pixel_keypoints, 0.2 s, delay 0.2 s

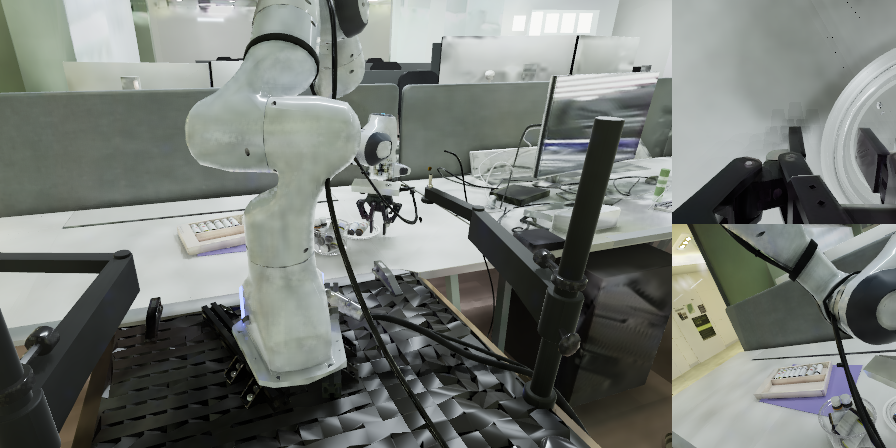R 130 18 1285, 0 93 37, -94 -12 31, 32. Camera 525, 0 -93 -38

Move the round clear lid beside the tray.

R543455504551512504532508505
